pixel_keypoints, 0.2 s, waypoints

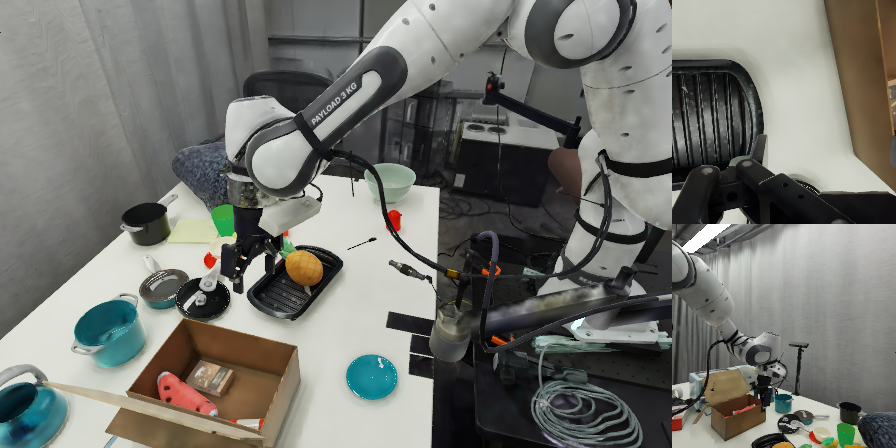R -158 115 752, -6 92 38, -50 30 -81, 87. Camera 686, 0 -81 -58

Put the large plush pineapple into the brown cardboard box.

R432486535451549539410583549
